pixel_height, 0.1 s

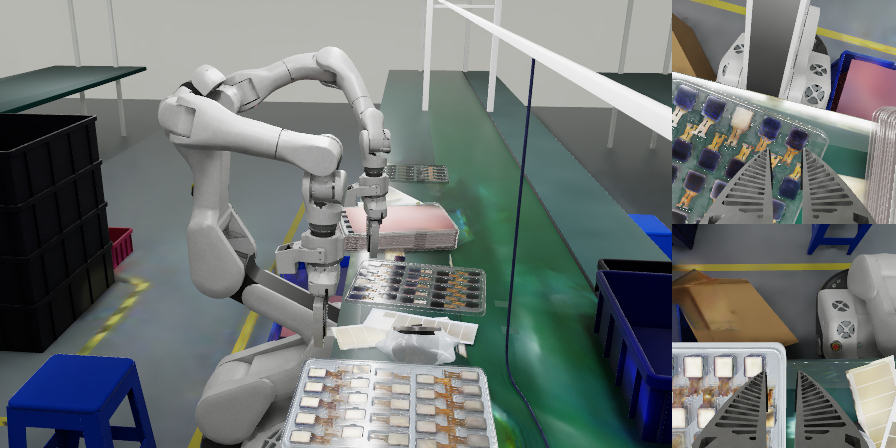R -33 711 1249, -2 100 2, 12 -1 99, 39. L 109 758 1846, 0 100 1, -15 -1 99, 40. Camera 831, 0 34 94, 100 0 0

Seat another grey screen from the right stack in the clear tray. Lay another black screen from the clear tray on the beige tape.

R318346123499500497501 L368252074499521500499
